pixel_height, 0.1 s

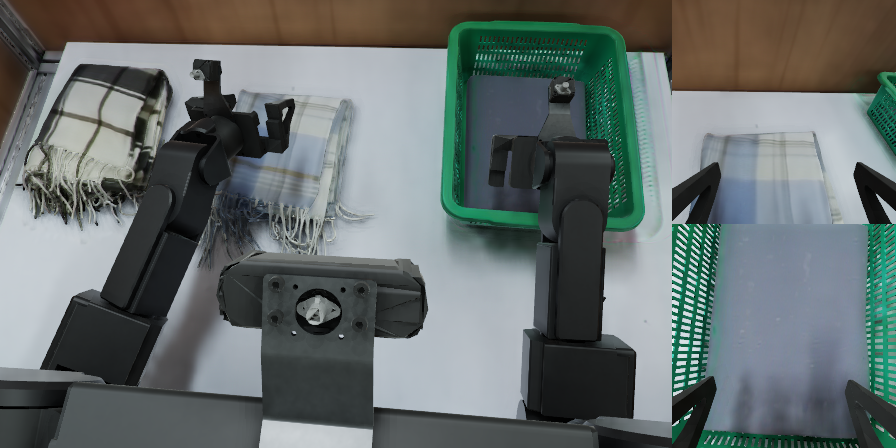R 230 706 404, 4 84 55, 100 1 -9, 99. L -161 662 490, 39 41 83, 92 -24 -31, 99. Camera 809, -7 91 41, 100 7 0

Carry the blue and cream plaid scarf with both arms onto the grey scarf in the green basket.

R535162103 L262094149487508499500
